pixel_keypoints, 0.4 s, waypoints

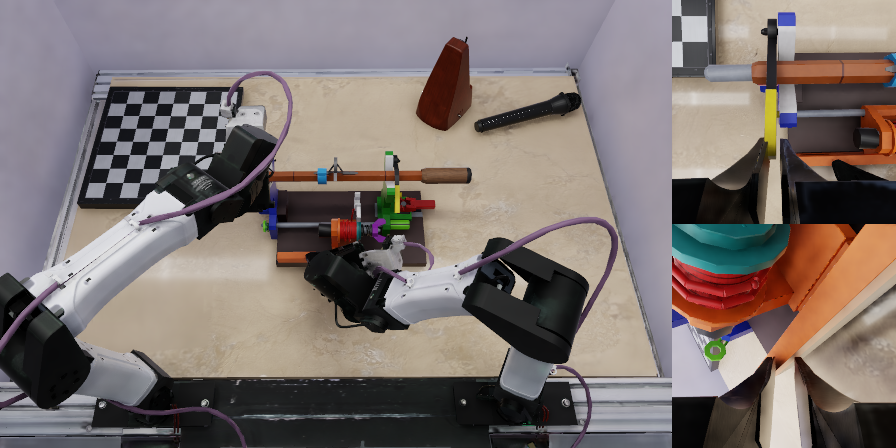R -37 67 1003, -22 -40 89, 34 83 45, 15. L -138 -56 909, 1 -29 96, 100 -1 -2, 7. Camera 957, -1 -48 -88

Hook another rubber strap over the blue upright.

R493602505478545506483563503 L408497520426463516413463516
